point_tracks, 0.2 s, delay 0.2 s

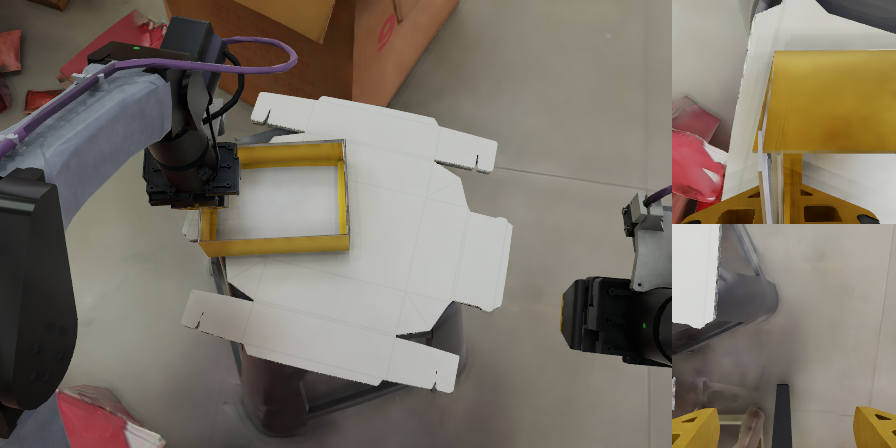R 260 86 572, 3 7 100, 99 9 -4, 56. L -154 -29 735, 1 37 93, 100 -4 1, 3. Camera 700, 0 -34 -94
0: (684.3, 328.8, 0.453)
1: (574.6, 312.1, 0.574)
2: (657.4, 320.1, 0.571)
10: (183.2, 151.6, 0.623)
11: (216.8, 199.3, 0.735)
12: (197.3, 200.0, 0.735)

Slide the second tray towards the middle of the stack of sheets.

0: (684.3, 328.7, 0.453)
1: (574.0, 312.0, 0.574)
2: (657.9, 320.1, 0.571)
10: (179.9, 150.5, 0.619)
11: (212.7, 197.8, 0.731)
12: (195.9, 198.4, 0.731)
